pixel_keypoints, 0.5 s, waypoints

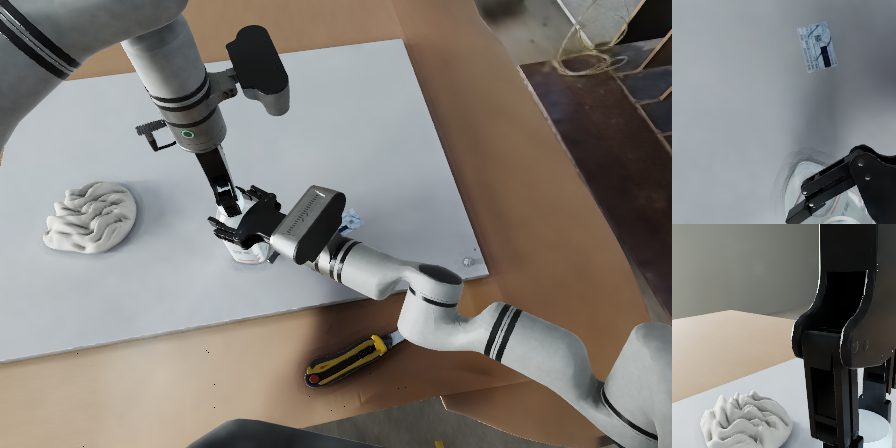R -159 -23 615, -82 -33 46, 52 -76 39, 55. L -151 -39 578, 0 45 89, 34 84 -42, 37. Camera 708, 0 -45 -89

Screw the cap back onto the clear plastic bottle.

R457518500384499506407456495 L370383509391485509397438507
